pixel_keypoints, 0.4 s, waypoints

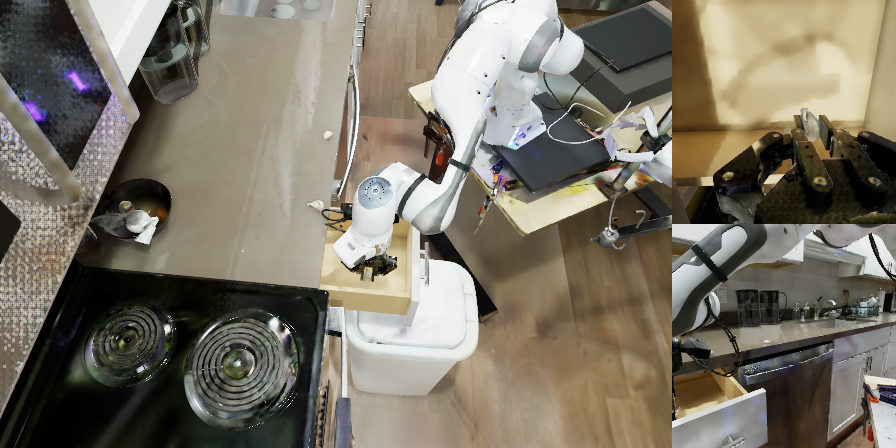R 79 130 1221, 1 55 83, 99 10 -8, 23. Camera 1001, 0 -55 -84

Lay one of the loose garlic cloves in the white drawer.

R533557542526589538534590540
